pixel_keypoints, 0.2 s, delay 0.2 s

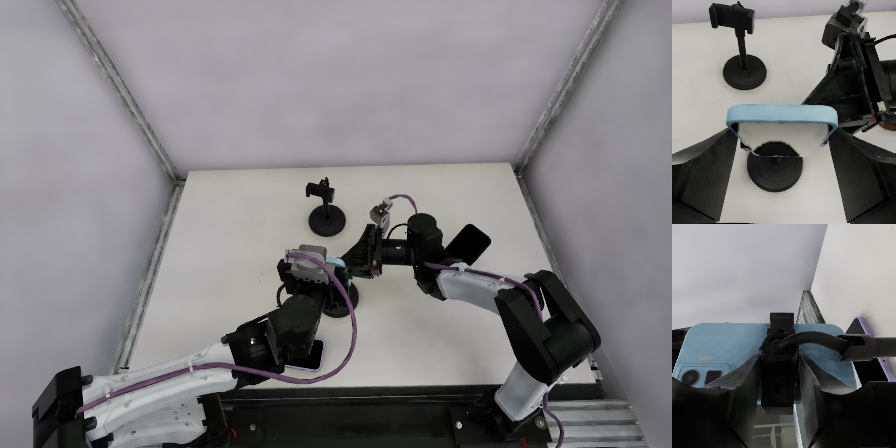R 10 90 791, -98 -3 18, 15 44 88, 30. L -21 87 725, 23 -71 66, 97 11 -22, 76. Camera 904, -2 -57 -82

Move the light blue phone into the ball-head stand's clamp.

R560568508505563530506569495 L469630447500548451472543443
